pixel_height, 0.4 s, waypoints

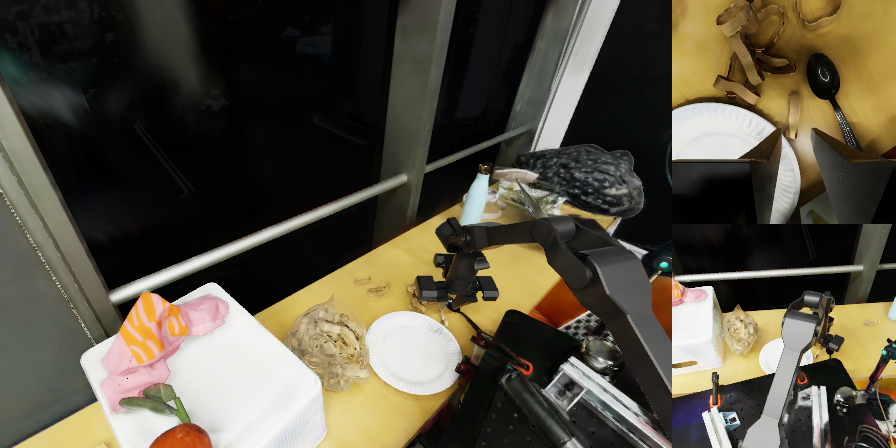R 301 634 582, 1 99 14, 100 -1 1, 26. Camera 698, 1 56 83, 100 -3 0

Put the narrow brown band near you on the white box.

R444316016500499500501
